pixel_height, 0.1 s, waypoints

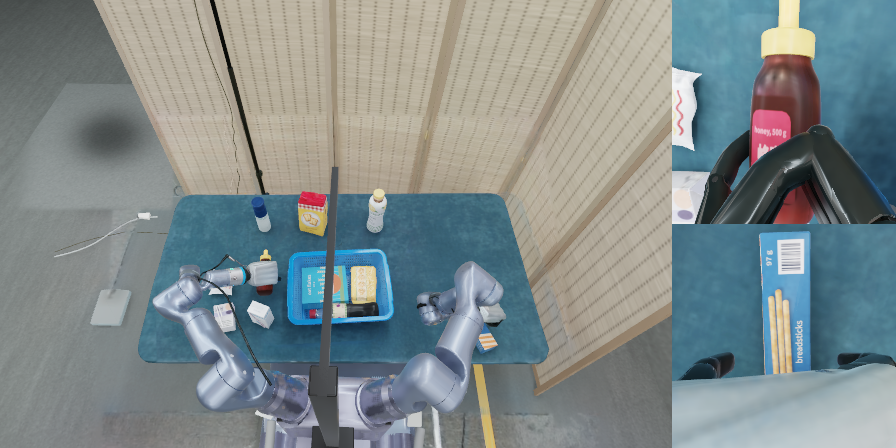R 462 1248 466, -8 97 24, 95 0 30, 86, tips -17 77 135, -25 149 142, -29 79 91, -40 82 72, -55 80 61. L -269 1264 624, -18 97 18, 98 16 10, 51, tips 16 89 123, 34 132 140, 32 78 86, 43 81 68, 57 78 58. Camera 1325, -1 83 56, 100 1 0

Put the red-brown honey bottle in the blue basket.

R478317077500500500497t500501499i500501500 L262274069501492499449t500500500i500500500
